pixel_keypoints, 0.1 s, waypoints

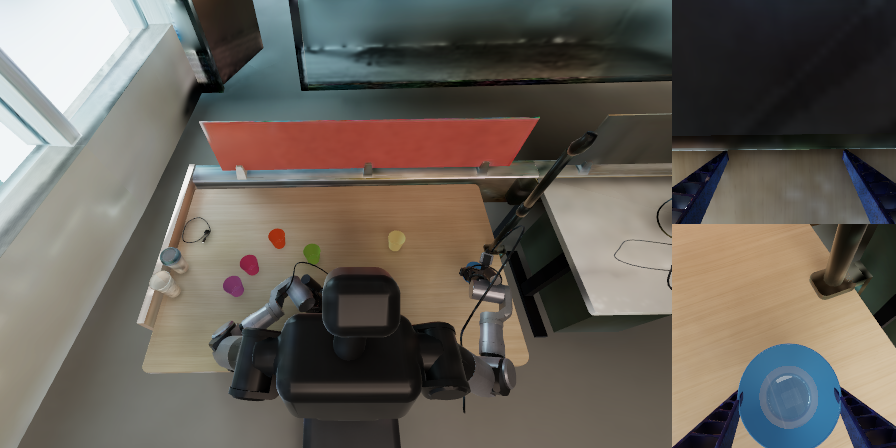R 594 201 1307, 25 -18 95, 94 27 -20, 77. L -30 380 1279, 40 50 76, -2 84 -54, 103. Camera 1294, -3 -54 -84

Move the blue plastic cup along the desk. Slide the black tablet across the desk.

R644583489629564489649572492 L489623497501659498501615498
